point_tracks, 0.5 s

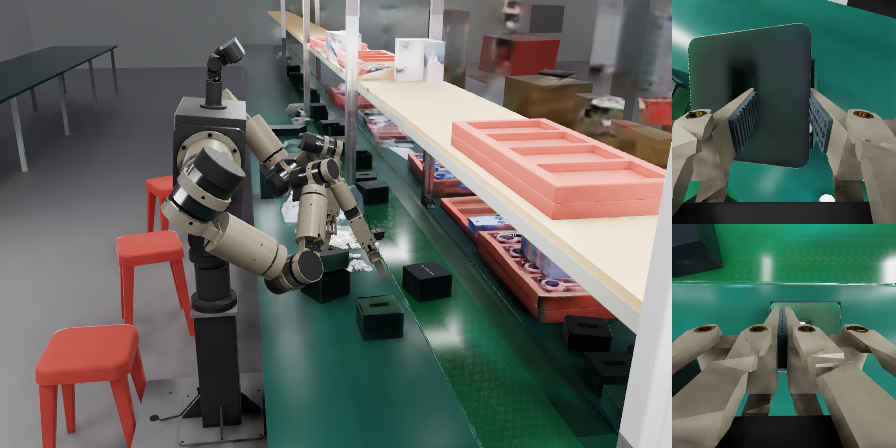R 121 123 1709, 43 82 37, 14 34 -93, 0. L -47 75 1919, -16 97 -18, -60 5 80, 38. Camera 858, 0 -94 -34
0: (362.6, 233.4, 1.664)
1: (380.9, 268.9, 1.718)
2: (382.4, 272.0, 1.699)
10: (326.7, 210.1, 1.941)
11: (314.5, 249.3, 1.943)
12: (326.0, 249.0, 1.896)

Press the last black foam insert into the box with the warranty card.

0: (362.5, 233.3, 1.665)
1: (380.8, 268.8, 1.718)
2: (382.4, 272.0, 1.699)
10: (326.8, 212.7, 1.946)
11: (318.3, 251.7, 1.932)
12: (322.2, 251.6, 1.916)
